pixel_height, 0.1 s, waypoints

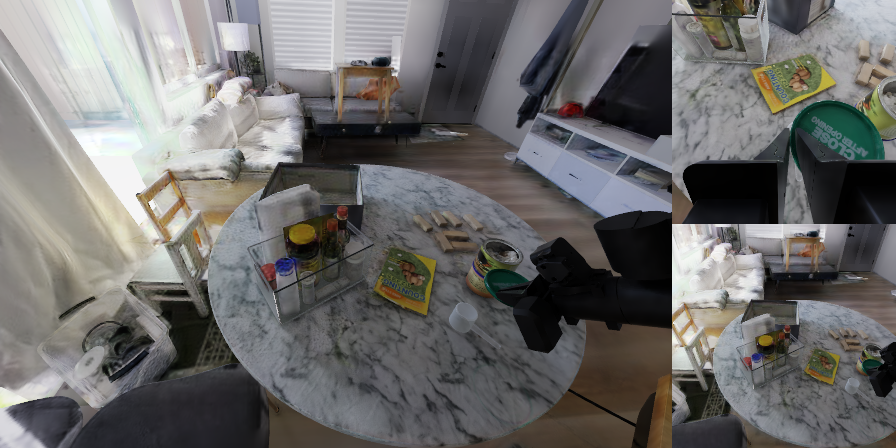R 303 354 265, -43 71 56, 79 0 61, 4. Camera 517, 2 62 79, 100 -3 0

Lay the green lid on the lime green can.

R501277163499508500496
